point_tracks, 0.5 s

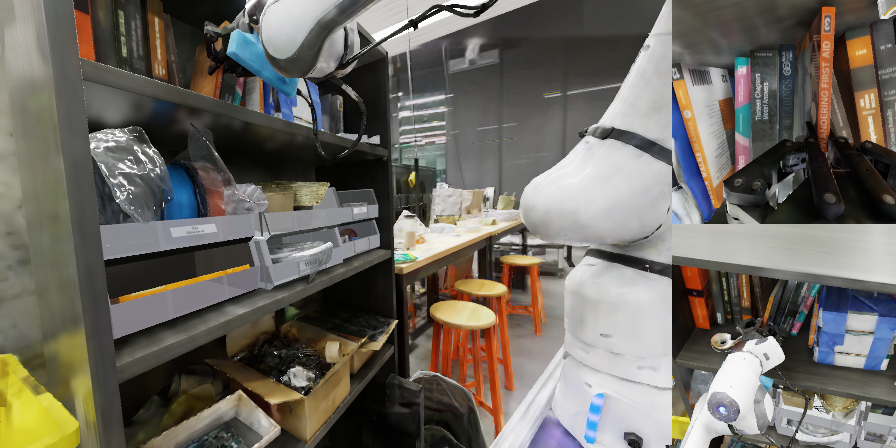R -259 -331 577, -80 17 58, -60 -17 -78, 11. Camera 325, -5 -99 -10
0: (250.1, 39.0, 0.508)
1: (222.7, 75.1, 0.590)
2: (208.9, 66.2, 0.565)

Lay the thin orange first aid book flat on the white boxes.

0: (282.8, 16.3, 0.455)
1: (246.1, 58.0, 0.533)
2: (237.0, 51.2, 0.518)
